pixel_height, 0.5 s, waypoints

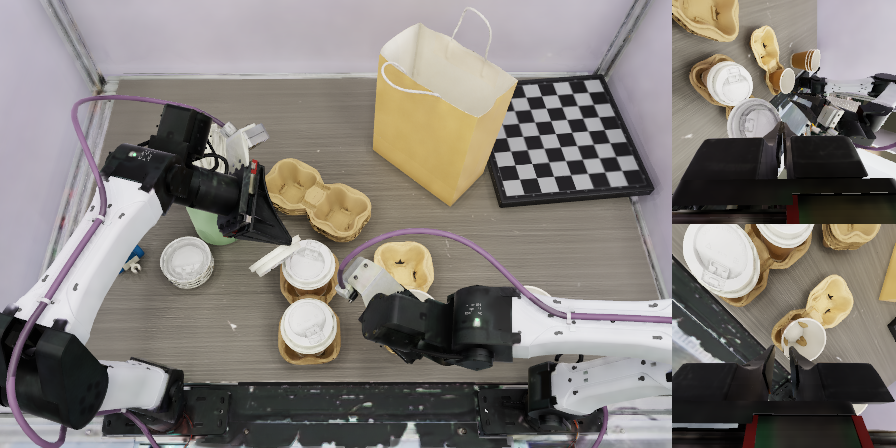R 87 814 276, -35 81 48, 62 -19 76, 23. L -82 710 383, 81 58 7, 58 -78 -21, 2. Camera 951, -1 87 49, 100 1 0

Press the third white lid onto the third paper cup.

R399311171513496525563 L304224253478492489499
